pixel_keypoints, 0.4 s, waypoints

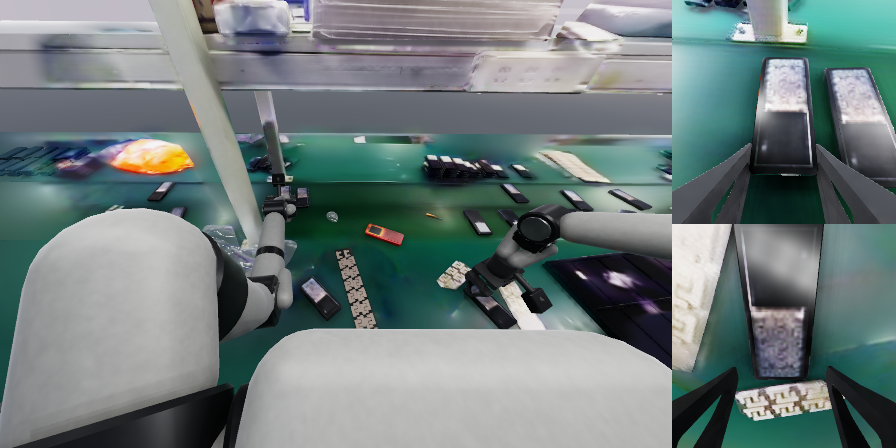R 391 170 574, 0 70 71, -90 31 -31, 73. L -206 -82 832, -14 -19 97, 99 -6 13, 52. Base. Camera 566, 1 -69 -72

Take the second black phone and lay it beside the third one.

R664561523649588518629607522 L444475508455469505442471508 B500500500
